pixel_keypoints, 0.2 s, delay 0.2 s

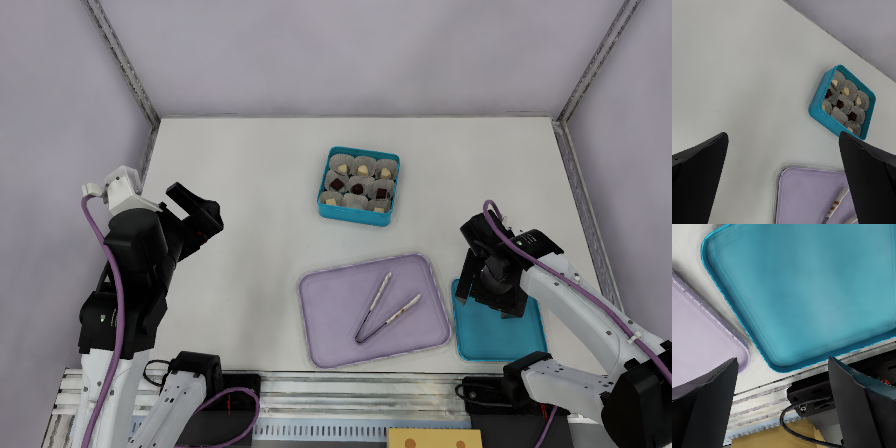R 294 160 899, 17 32 93, 92 28 -27, 71. L -245 -10 770, -7 -61 79, 84 -47 -29, 86. Camera 965, -3 -50 -86

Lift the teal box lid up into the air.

R694599503650611497700622511 L342563500
